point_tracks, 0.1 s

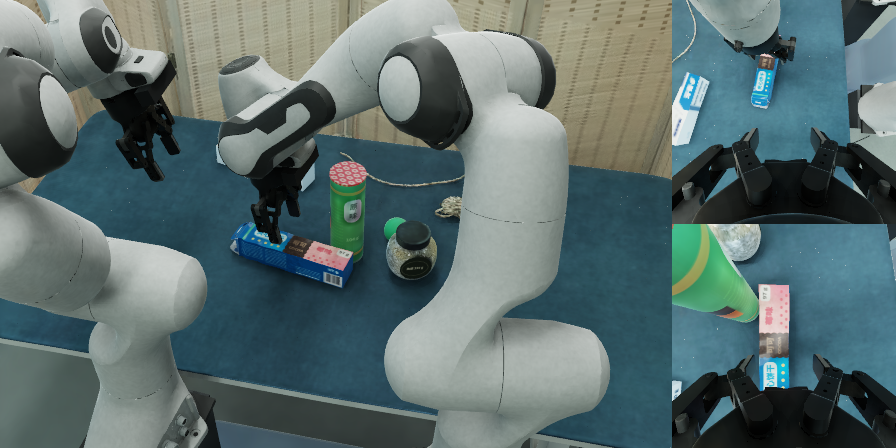R -94 1 1345, 18 77 61, -38 63 -68, 72. L -292 -107 1242, 33 73 60, -20 67 -71, 66. Camera 1041, 0 -72 -69
0: (270.1, 171.9, 1.272)
1: (295.6, 209.4, 1.376)
2: (274.3, 240.7, 1.314)
10: (129.5, 102.6, 1.170)
11: (155.1, 176.8, 1.211)
12: (173.7, 146.1, 1.273)

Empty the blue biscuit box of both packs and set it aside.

0: (264.3, 167.1, 1.290)
1: (291.3, 204.0, 1.395)
2: (269.6, 235.0, 1.334)
10: (129.5, 102.5, 1.171)
11: (155.0, 176.8, 1.211)
12: (173.8, 146.0, 1.273)
